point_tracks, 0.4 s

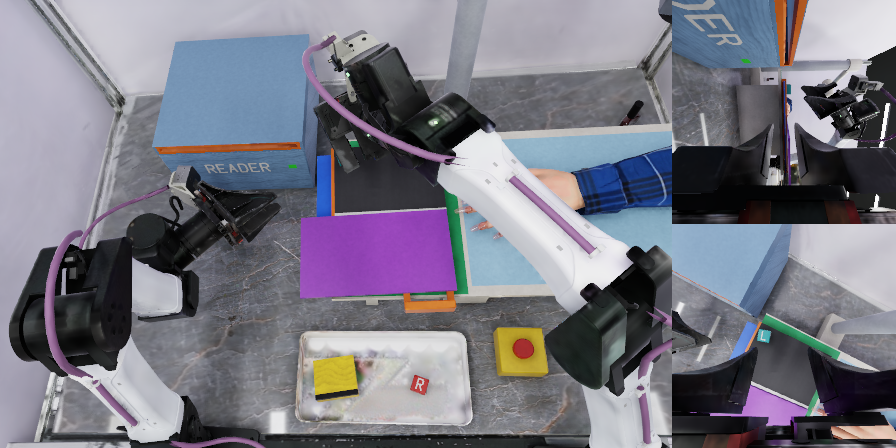R 51 -135 749, -24 -31 92, 88 -46 8, 80. L -111 -35 807, 74 -64 23, -9 -43 -90, 31. Camera 835, -10 -44 -89
0: (397.7, 148.3, 0.639)
1: (340.2, 149.6, 0.745)
2: (398.3, 119.8, 0.753)
10: (209.6, 250.2, 0.780)
11: (264.5, 194.9, 0.784)
12: (271.3, 209.6, 0.830)

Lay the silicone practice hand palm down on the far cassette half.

0: (518.1, 142.2, 0.583)
1: (431.0, 172.6, 0.679)
2: (468.3, 115.5, 0.697)
10: (209.5, 250.1, 0.780)
11: (264.4, 194.7, 0.784)
12: (271.4, 209.6, 0.831)
